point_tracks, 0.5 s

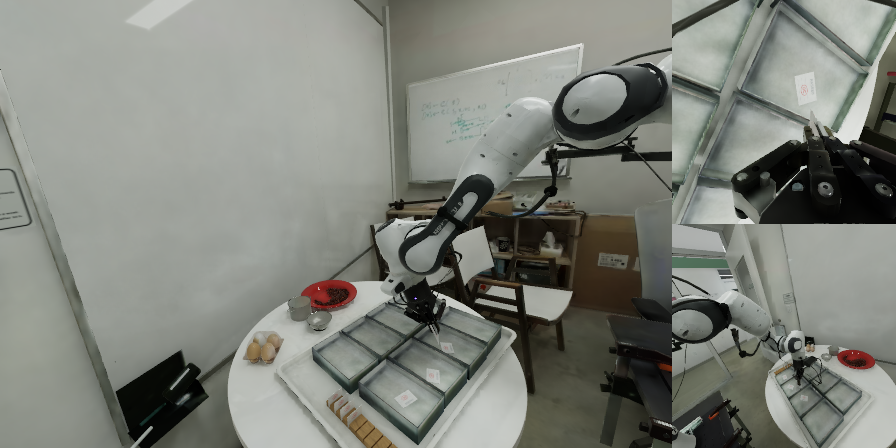R 287 305 781, 44 89 12, 82 -35 -44, 2. Camera 628, -9 -97 -24
0: (418.1, 293.8, 0.767)
1: (431.3, 330.1, 0.786)
2: (438.7, 328.7, 0.776)

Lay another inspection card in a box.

0: (428.0, 288.6, 0.815)
1: (444.5, 320.6, 0.835)
2: (450.7, 318.3, 0.828)
